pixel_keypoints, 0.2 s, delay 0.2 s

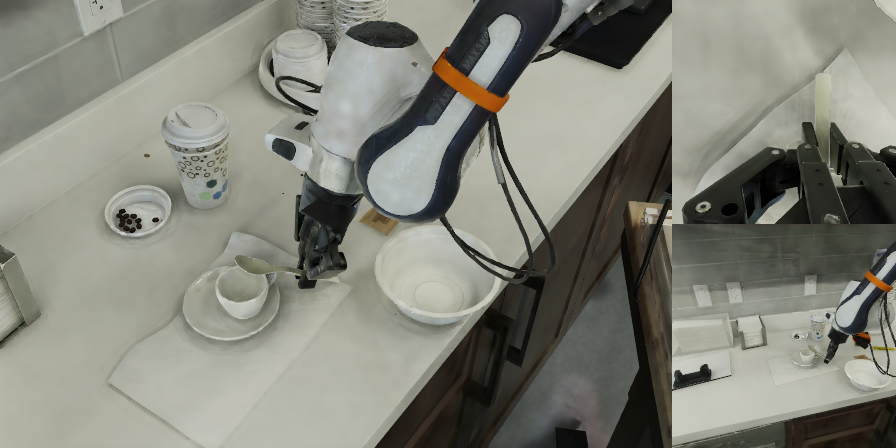R -38 65 969, -25 74 63, 30 67 -68, 10. Camera 754, 0 -71 -70

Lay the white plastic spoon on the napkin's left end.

R494434471469538470474555477
